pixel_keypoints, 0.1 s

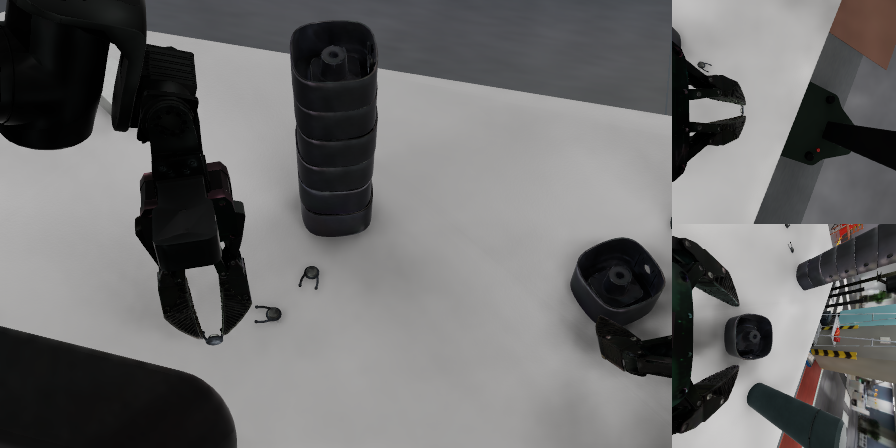R 310 77 1063, -35 -29 89, 90 -36 24, 94. L -119 95 958, 6 79 61, -98 15 -10, 20. Camera 951, 0 -56 -83

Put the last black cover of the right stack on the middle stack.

R851660524733627521824567521 L357501500365651501387646499
